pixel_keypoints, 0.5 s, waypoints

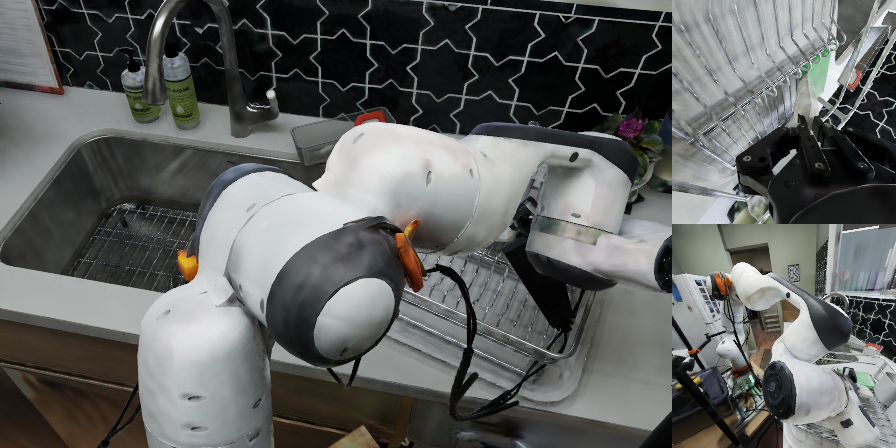R 310 10 990, -22 -10 97, -55 -81 -20, 14. Camera 848, 0 -68 -73

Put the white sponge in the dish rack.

R727518503688514501683499504
